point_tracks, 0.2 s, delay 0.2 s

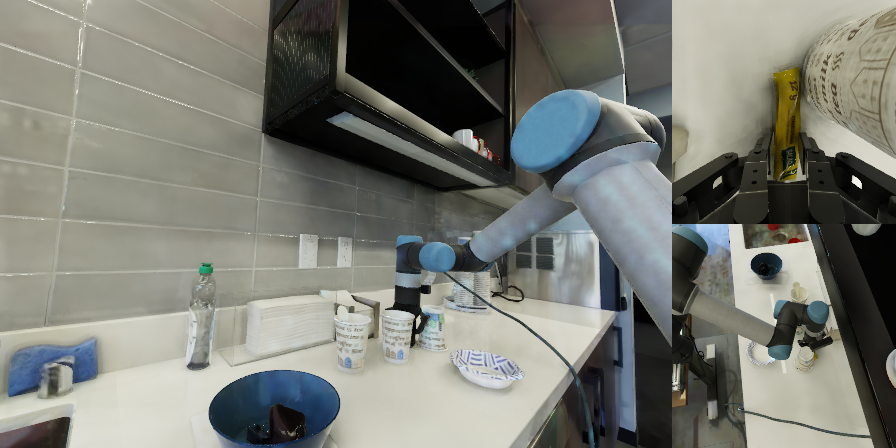R 205 338 793, -6 100 -8, 81 0 -59, 23. Camera 288, 5 -100 8
0: (407.3, 297.7, 0.802)
1: (399.0, 337.6, 0.805)
2: (413.0, 341.2, 0.780)

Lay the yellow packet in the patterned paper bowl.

0: (407.8, 269.1, 0.806)
1: (403.4, 309.3, 0.805)
2: (410.0, 310.6, 0.793)
